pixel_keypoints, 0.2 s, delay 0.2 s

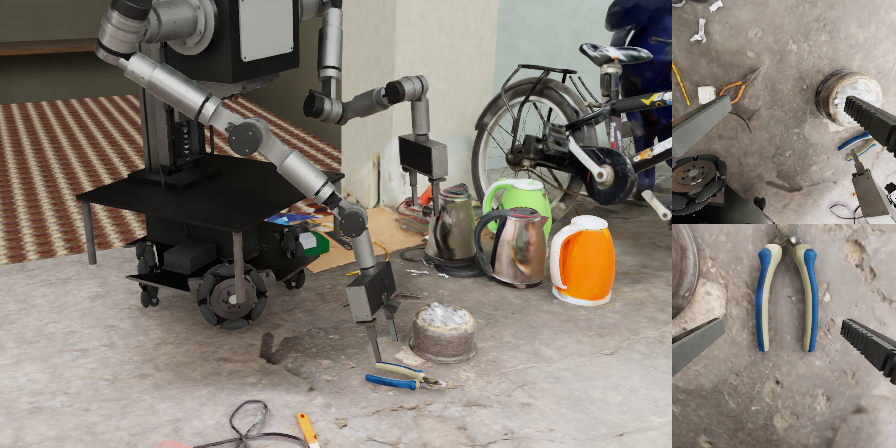R 112 272 1709, 23 95 22, -42 30 -86, 92. L 227 -45 1941, 9 93 35, 43 28 -86, 92. Base. Camera 919, 0 -94 -34

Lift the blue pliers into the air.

R538610501558668501540701501 L585409500600485500575468500 B500500500
